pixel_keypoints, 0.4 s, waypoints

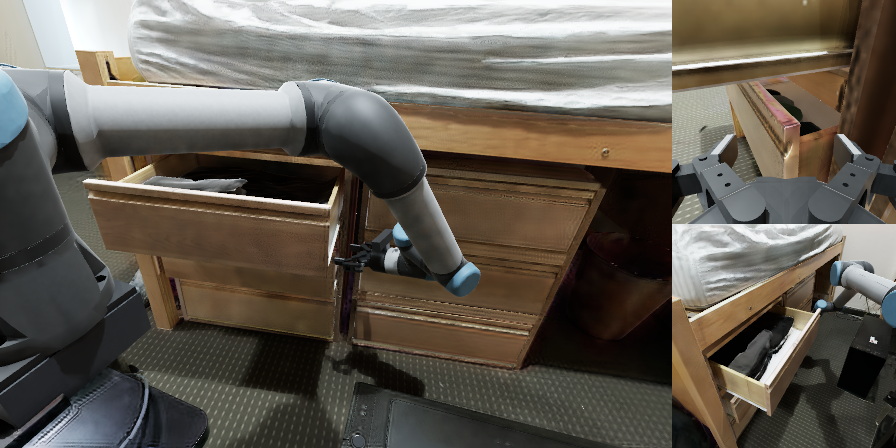R 26 94 1027, -82 -6 57, 55 -38 74, 85. Camera -128, 4 -87 -49

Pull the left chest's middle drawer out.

R534550508491555508509532507
